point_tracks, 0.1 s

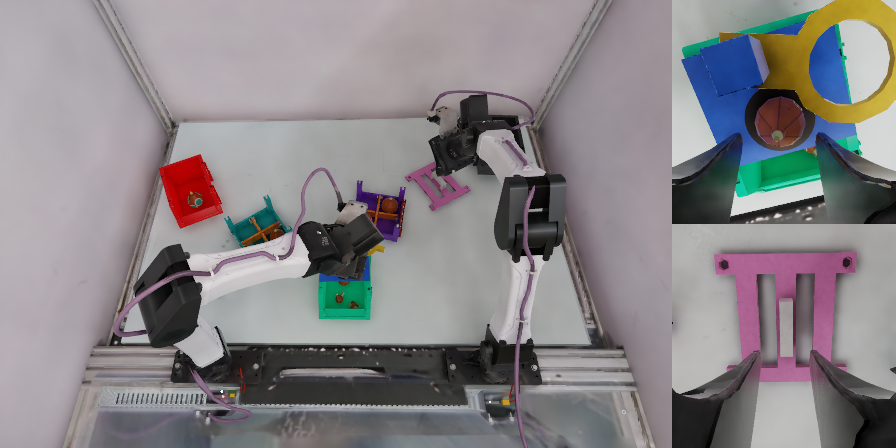R 292 -151 1093, -24 2 97, 87 -44 22, 36. L 17 91 923, 17 -3 99, 96 21 -16, 53. Camera 968, -3 -50 -87
0: (469.4, 160.0, 0.977)
1: (436.1, 172.1, 1.087)
2: (452.9, 163.5, 1.099)
10: (334.5, 272.1, 0.805)
11: (359.1, 268.0, 0.917)
12: (328.0, 260.6, 0.929)

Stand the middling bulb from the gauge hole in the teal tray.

0: (469.4, 159.9, 0.976)
1: (436.2, 172.0, 1.087)
2: (452.8, 163.5, 1.099)
10: (337.2, 270.9, 0.822)
11: (360.9, 267.5, 0.935)
12: (330.1, 260.2, 0.946)
